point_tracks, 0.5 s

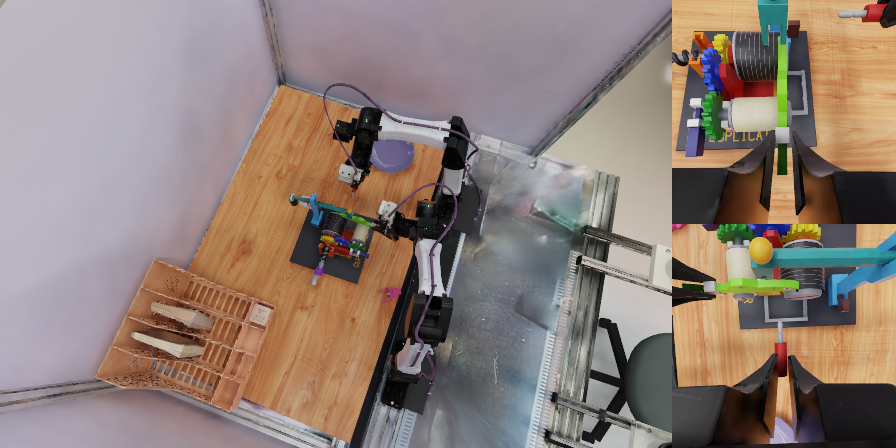R 61 -122 1255, -19 85 49, -94 -30 15, 11. L 125 4 1274, -84 -19 50, 35 -90 25, 13. Camera 1349, 0 -30 -95
0: (364.0, 149.7, 1.196)
1: (360.1, 186.9, 1.253)
2: (350.6, 184.0, 1.258)
10: (410.2, 232.7, 1.213)
11: (376.8, 220.7, 1.278)
12: (373.4, 230.0, 1.270)

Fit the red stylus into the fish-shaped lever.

0: (364.6, 151.2, 1.195)
1: (360.6, 188.6, 1.248)
2: (354.5, 187.0, 1.252)
10: (409.8, 232.6, 1.207)
11: (374.7, 223.0, 1.266)
12: (372.8, 228.7, 1.261)
